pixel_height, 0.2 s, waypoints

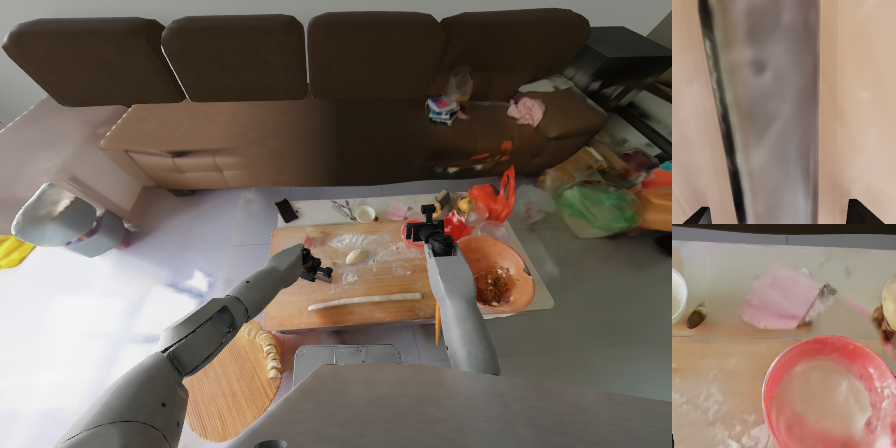R 337 729 437, 5 62 78, 99 -12 3, 89. L -97 983 310, 19 98 -8, -33 -1 -94, 53. Base. Camera 1437, 0 86 52, 100 0 0

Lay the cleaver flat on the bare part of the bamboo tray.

L315275454501499501501 B500500500
